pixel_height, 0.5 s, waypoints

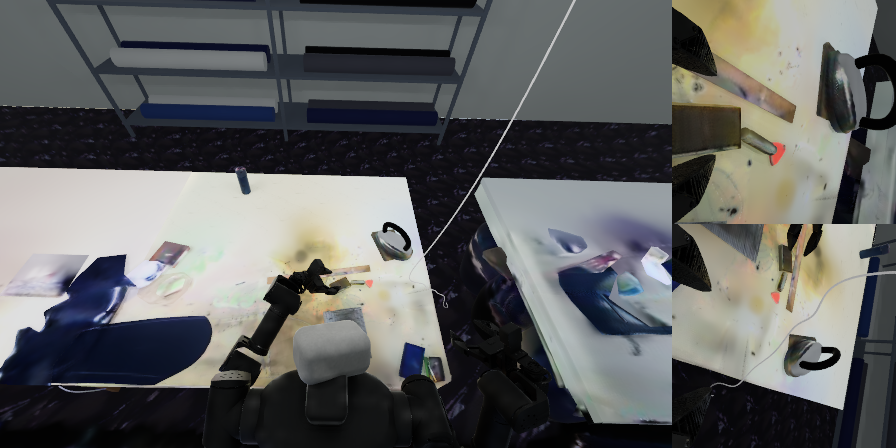R 444 927 330, -29 57 77, 93 -3 38, 92. L 25 1132 606, 71 58 39, 48 1 -88, 78. Camera 1185, 2 77 64, 100 -2 0

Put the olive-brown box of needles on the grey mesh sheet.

L340283037500499497501
